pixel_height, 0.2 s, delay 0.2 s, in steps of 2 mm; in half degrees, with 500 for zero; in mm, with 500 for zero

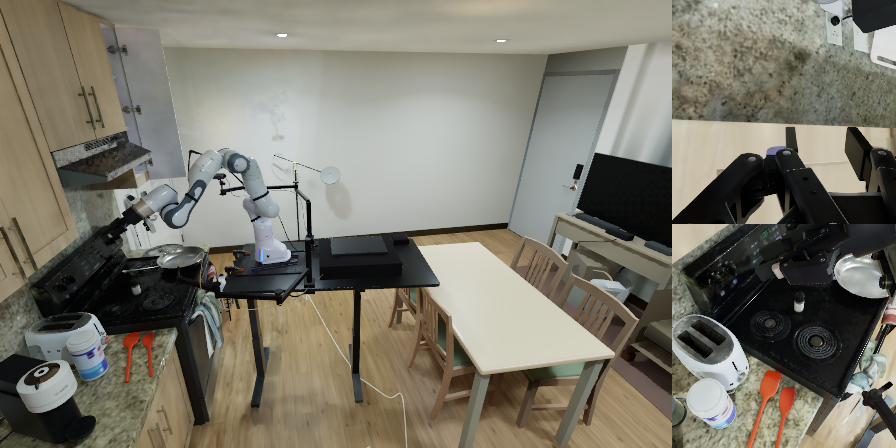R -1010 605 1250, -67 46 -58, 64 -2 -77, 41. Camera 1212, 0 40 92, 100 0 0

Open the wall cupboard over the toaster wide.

R095241310496493505501
